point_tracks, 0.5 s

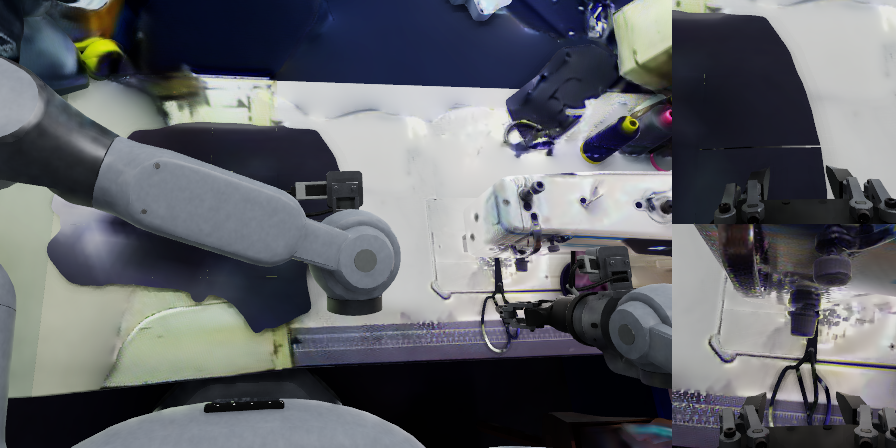R 295 135 824, -18 8 98, 98 -9 18, 65. L 7 11 814, -3 -8 100, 100 -4 3, 52. Camera 846, 16 -30 -94
0: (562.3, 314.2, 0.707)
1: (492.9, 310.2, 0.817)
2: (540.4, 303.9, 0.832)
10: (343.6, 238.8, 0.694)
11: (362.8, 230.2, 0.815)
12: (317.9, 231.8, 0.813)

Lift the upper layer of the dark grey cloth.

0: (561.9, 314.0, 0.706)
1: (492.3, 310.1, 0.816)
2: (540.3, 303.7, 0.832)
10: (342.9, 228.0, 0.752)
11: (360.6, 221.4, 0.873)
12: (318.6, 222.9, 0.870)
